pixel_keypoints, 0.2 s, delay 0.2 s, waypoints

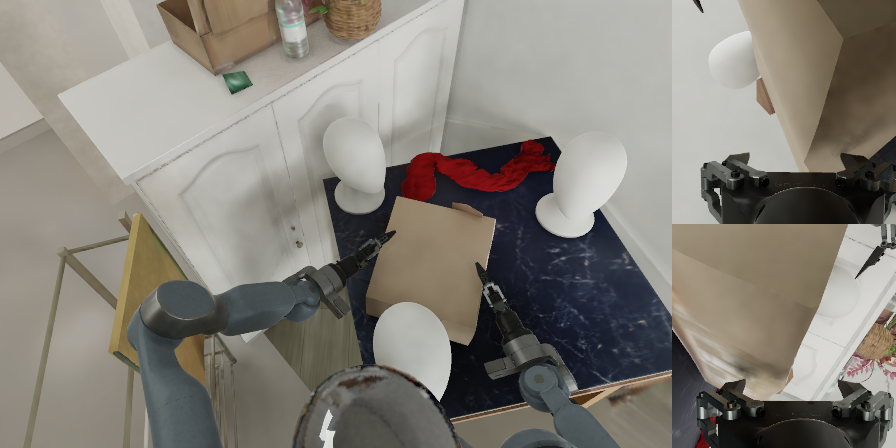R 357 116 1084, -24 -76 61, -46 -46 -76, 99. L 138 39 1160, 76 -49 42, -24 40 89, 99. Camera 1117, -8 -57 -82

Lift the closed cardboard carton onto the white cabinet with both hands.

R662631489642578486633554488 L526562488556539481569517485
